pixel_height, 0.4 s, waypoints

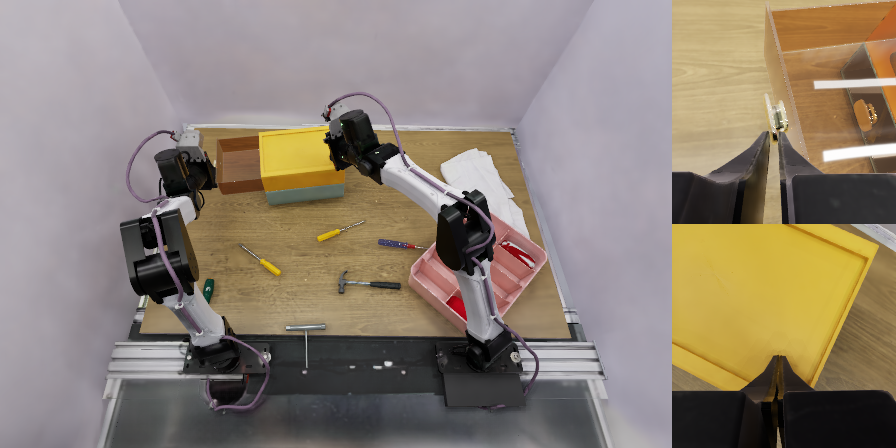R -3 796 667, -48 54 69, 82 0 57, 0. L -339 834 645, 12 38 92, 99 -11 -8, 6. Camera 961, 1 87 49, 100 -1 0

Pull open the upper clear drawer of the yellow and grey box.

R333158155497501497500 L196173126498502500494
